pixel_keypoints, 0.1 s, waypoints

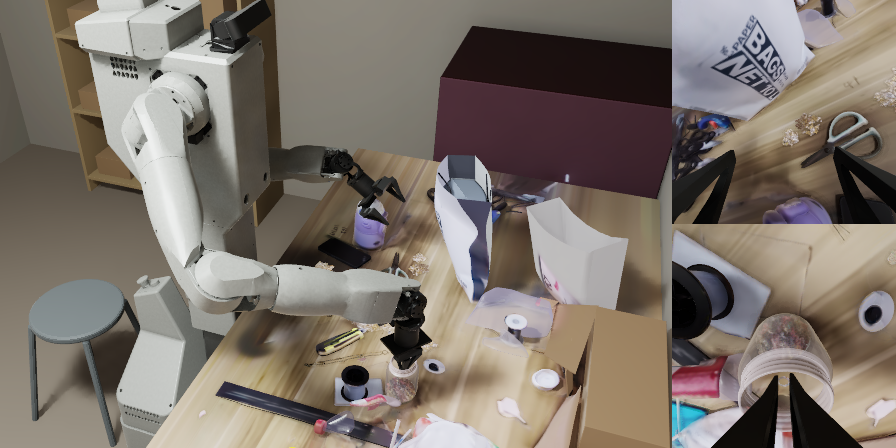R 163 343 1709, 0 83 56, 87 -27 41, 10. L 170 -39 2101, 75 64 15, -57 75 -34, 90. Camera 1347, 0 -83 -56

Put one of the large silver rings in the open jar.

R570657501561717500574708502 L526441500547499501566462499
